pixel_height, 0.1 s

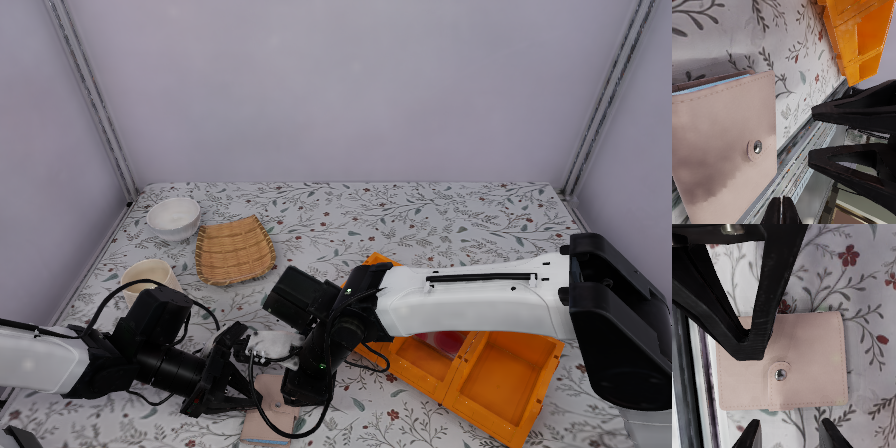R -72 602 324, -42 91 3, 13 3 99, 34. L -133 604 309, 85 51 -9, 51 -86 -4, 0. Camera 668, -1 65 76, 100 2 0

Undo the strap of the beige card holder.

R291388069504498503499 L253399064500500500500
